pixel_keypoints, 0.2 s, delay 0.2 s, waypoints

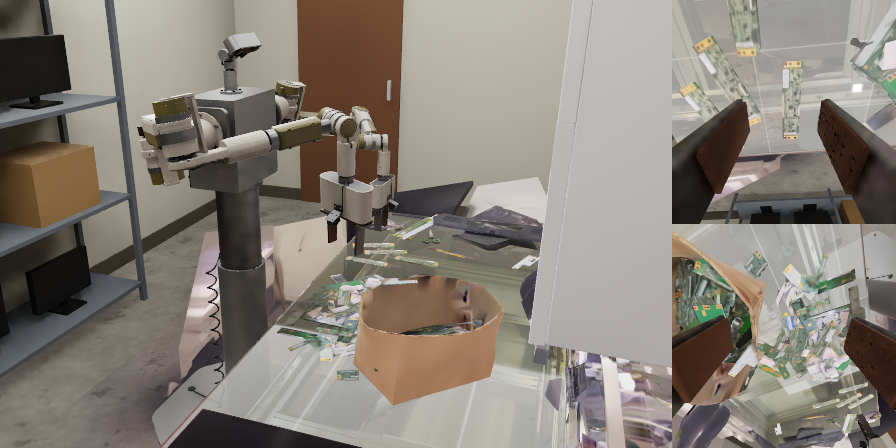R 23 48 1549, 0 89 45, -70 -32 64, 84. L 159 3 2215, -2 94 35, -42 31 -85, 50. Camera 906, 0 -94 -34

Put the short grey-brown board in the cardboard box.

R505505541517582532485559531 L546453500541507498549496502
